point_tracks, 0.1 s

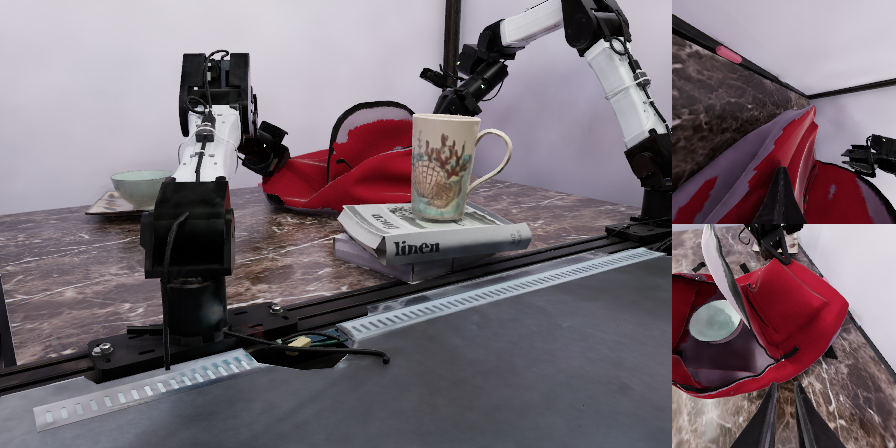R 221 -219 1330, -74 67 2, -23 -27 93, 19. L -106 -138 1280, 47 17 87, 45 -89 -7, 0. Camera 269, -1 -97 -25
0: (475.0, 88.9, 1.328)
1: (438.5, 126.5, 1.312)
2: (431.7, 124.4, 1.349)
10: (253.7, 143.5, 1.176)
11: (288.6, 155.2, 1.279)
12: (284.5, 163.6, 1.281)

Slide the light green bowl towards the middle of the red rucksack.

0: (477.9, 66.7, 1.290)
1: (448.8, 114.7, 1.289)
2: (440.0, 110.8, 1.323)
10: (255.8, 145.9, 1.178)
11: (290.6, 157.5, 1.281)
12: (286.4, 165.9, 1.283)
